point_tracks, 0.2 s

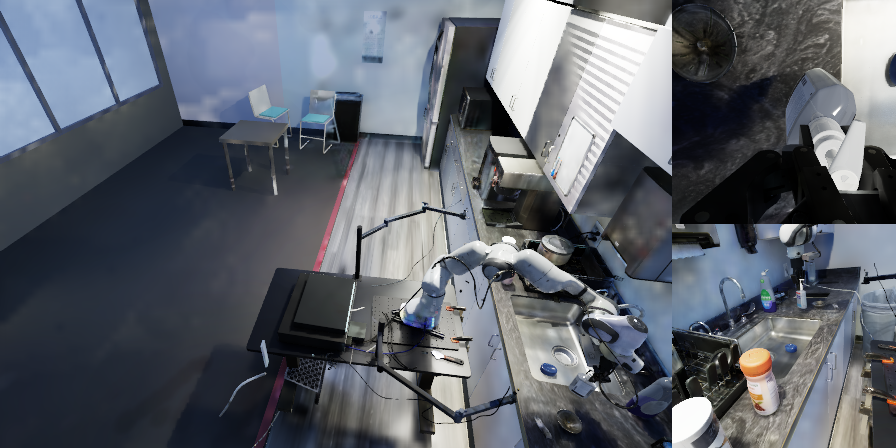R 1045 625 1379, -3 81 59, 27 -56 78, 26. Camera 1500, 0 -79 -61
0: (606.0, 360.2, 1.308)
1: (593.2, 382.1, 1.361)
2: (589.6, 371.7, 1.397)

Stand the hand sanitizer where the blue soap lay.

0: (615.7, 365.1, 1.301)
1: (601.7, 383.3, 1.367)
2: (599.5, 378.6, 1.382)
